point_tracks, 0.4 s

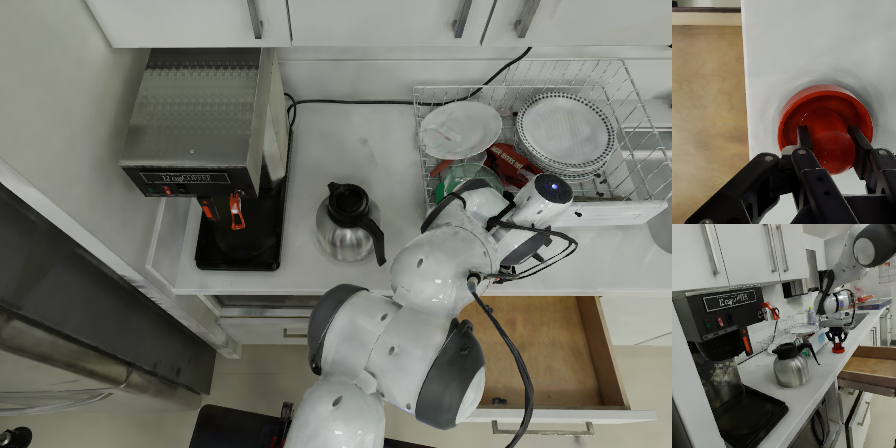R 385 92 1053, 1 45 89, 1 -89 45, 32. Camera 1023, -1 -45 -89
0: (510.5, 241.3, 0.946)
1: (494.9, 271.6, 1.042)
2: (491.6, 251.6, 1.065)

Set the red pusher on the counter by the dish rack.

0: (512.7, 239.3, 0.930)
1: (497.3, 273.0, 1.022)
2: (492.9, 247.6, 1.052)
